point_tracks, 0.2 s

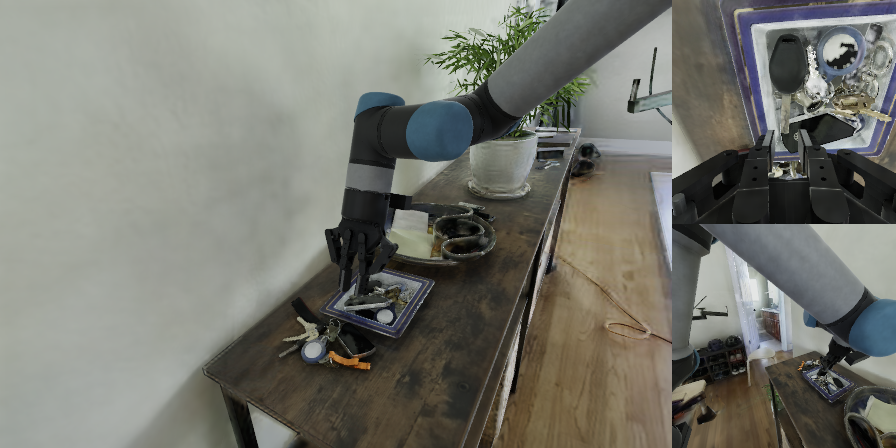R 29 98 620, -14 98 13, 81 19 -56, 22. Camera 410, -8 -90 -43
0: (364.3, 211.8, 0.604)
1: (343.1, 278.9, 0.632)
2: (363.9, 285.9, 0.608)

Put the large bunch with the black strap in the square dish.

0: (362.3, 203.8, 0.595)
1: (342.2, 272.0, 0.625)
2: (363.3, 278.8, 0.601)
